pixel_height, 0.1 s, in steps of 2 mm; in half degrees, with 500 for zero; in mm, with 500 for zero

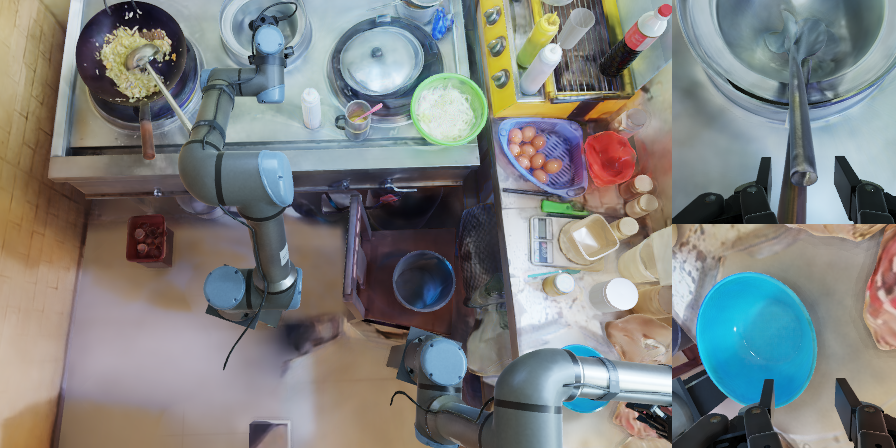R 750 1314 -136, -25 93 25, 66 36 -66, 44. L -203 1382 901, -11 91 40, 97 0 26, 44. Camera 2303, 0 97 26, 100 0 0

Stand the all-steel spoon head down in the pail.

R637411495500500500501 L272061454500500500500
